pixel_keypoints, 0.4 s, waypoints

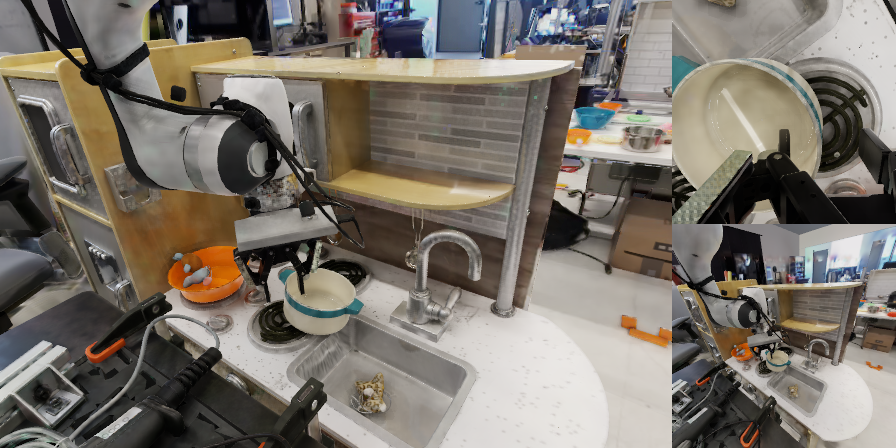R -87 113 679, 6 88 47, -95 19 -23, 53. Camera 502, -6 -88 -47

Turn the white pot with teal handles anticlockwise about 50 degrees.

R442521519471604516432618518
